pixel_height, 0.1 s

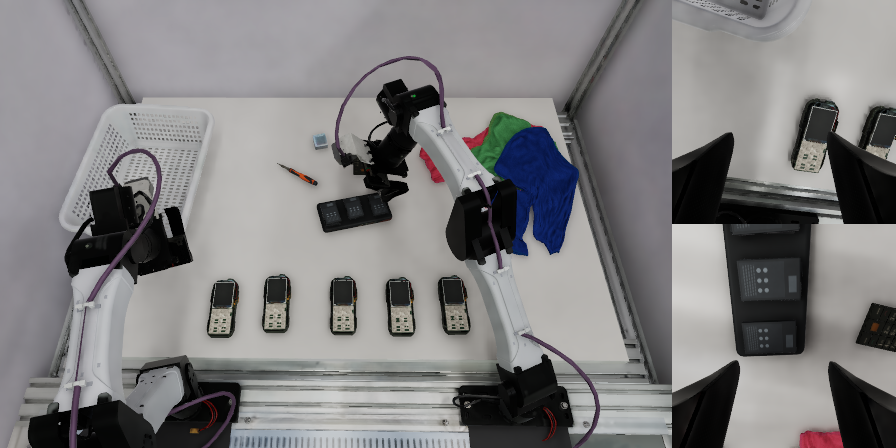R 84 885 619, -46 89 -9, -21 -1 98, 70. L -324 813 405, -3 83 56, 97 -11 22, 74. Camera 964, -1 86 50, 100 1 0

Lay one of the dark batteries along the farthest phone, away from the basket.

R378188083494494507499 L125245180522507513501
